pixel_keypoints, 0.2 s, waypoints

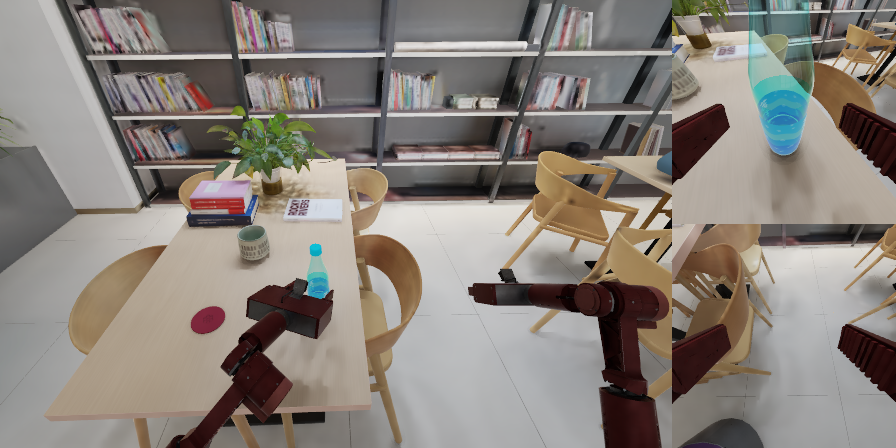R 398 173 747, -1 18 98, 100 0 1, 92. L -60 166 728, 31 -13 94, 94 18 -29, 92. Base. Camera 672, 0 -82 -57

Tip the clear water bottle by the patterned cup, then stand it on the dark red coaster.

L460618544500599539460584537 B500500500
